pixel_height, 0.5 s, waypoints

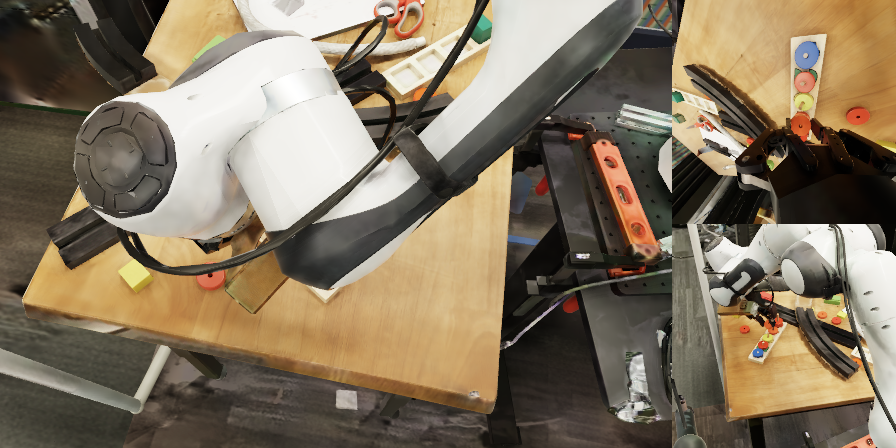R -90 564 309, 11 91 40, -70 36 -62, 37. Camera 634, 0 89 45, 100 0 0

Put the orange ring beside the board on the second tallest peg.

R259211065501500501463
